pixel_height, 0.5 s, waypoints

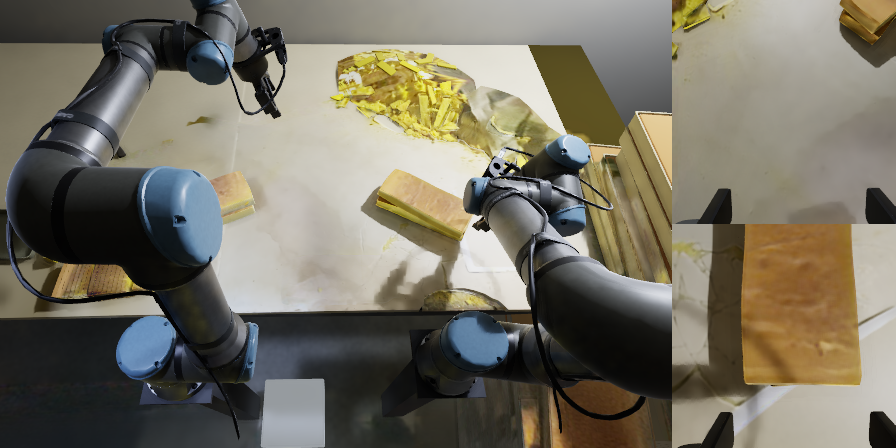R 405 869 546, -22 97 14, 55 0 84, 87. L -142 689 763, 29 95 11, 23 4 -97, 88. Camera 988, 2 86 51, 100 -2 0

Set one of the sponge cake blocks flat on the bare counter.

R482216119500500500500 L356144171497568506500
